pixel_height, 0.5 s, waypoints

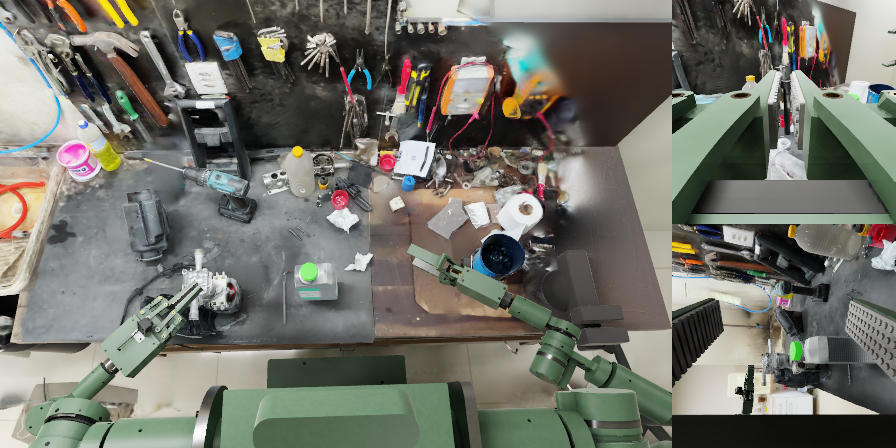R 165 994 312, -82 21 52, 26 97 1, 85. L -327 1005 233, 68 1 73, 73 -1 -68, 8. Camera 1296, -1 93 36, 100 1 0

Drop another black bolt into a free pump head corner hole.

R412254302500500500501 L194289288500500500492
